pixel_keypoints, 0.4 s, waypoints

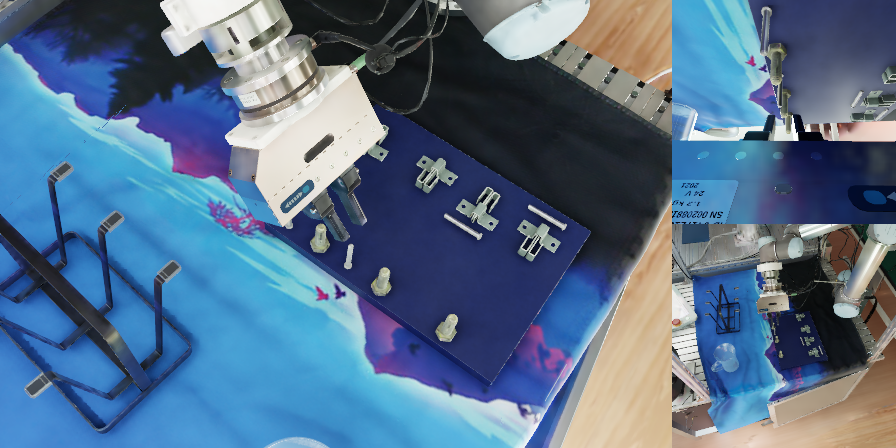R 12 0 728, 43 76 48, 68 -63 39, 18. Camera 725, 5 -49 -87

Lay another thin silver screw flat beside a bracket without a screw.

R458368504498531503525492505
